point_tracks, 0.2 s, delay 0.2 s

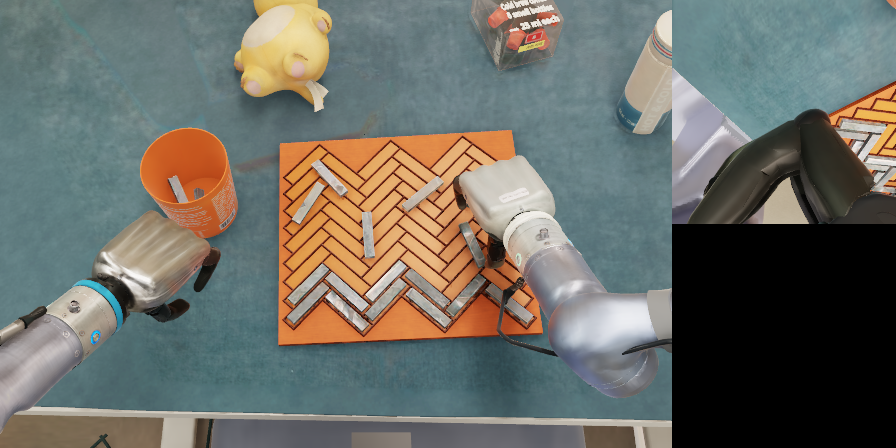R 170 11 892, -34 54 77, -33 -84 44, 74, tips -39 84 123, -51 144 130, -52 80 88, -62 79 67, -76 79 55. L -159 80 820, 31 58 75, 57 -75 33, 16, tips 16 97 107, 39 118 131, 41 76 89, 54 80 72, 68 78 57. Camera 862, -6 -44 -90
0: (531.4, 174.5, 0.799)
1: (494.1, 267.0, 0.872)
2: (461.7, 201.1, 0.913)
3: (-0.039, 0.084, 0.123)
4: (-0.051, 0.144, 0.130)
5: (-0.052, 0.080, 0.088)
6: (-0.062, 0.079, 0.067)
7: (-0.076, 0.079, 0.055)
10: (135.3, 235.4, 0.730)
11: (201.9, 284.0, 0.826)
12: (181.2, 309.5, 0.814)
13: (0.016, 0.097, 0.107)
14: (0.039, 0.118, 0.131)
15: (0.041, 0.076, 0.089)
16: (0.054, 0.080, 0.072)
17: (0.068, 0.078, 0.057)

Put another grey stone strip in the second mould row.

0: (530.2, 174.9, 0.800)
1: (493.5, 268.3, 0.871)
2: (460.2, 200.6, 0.914)
3: (-0.038, 0.085, 0.122)
4: (-0.051, 0.143, 0.130)
10: (136.4, 249.2, 0.741)
11: (206.1, 293.5, 0.837)
12: (182.9, 323.4, 0.823)
